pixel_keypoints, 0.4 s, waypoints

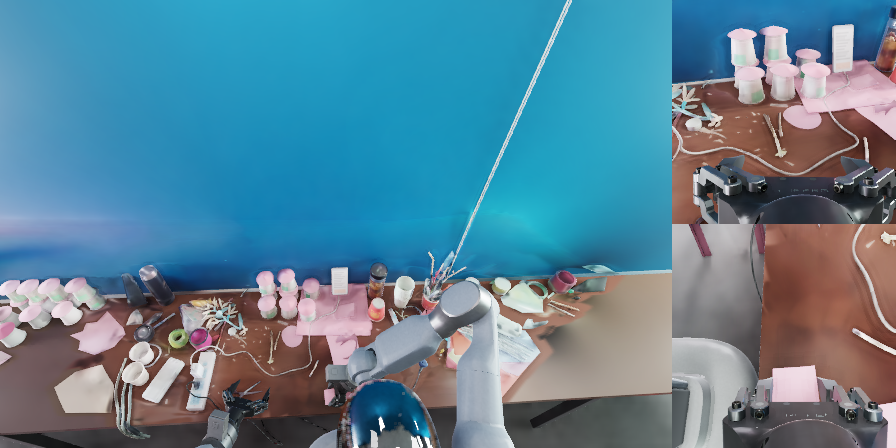R -23 602 1102, -35 66 67, -7 -73 68, 48. L -266 525 1038, 19 -21 96, 97 16 -16, 103. Camera 1250, 0 -69 -72

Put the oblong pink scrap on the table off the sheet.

R506746513494775516494749509
